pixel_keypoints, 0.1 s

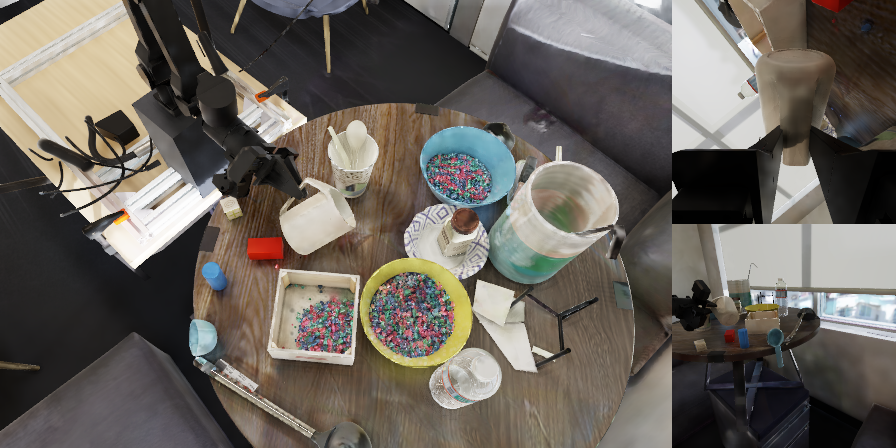R -62 -53 734, 75 66 -9, 25 -15 96, 17. Camera 744, 1 -45 -89

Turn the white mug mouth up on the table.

R409385499459457515466449485
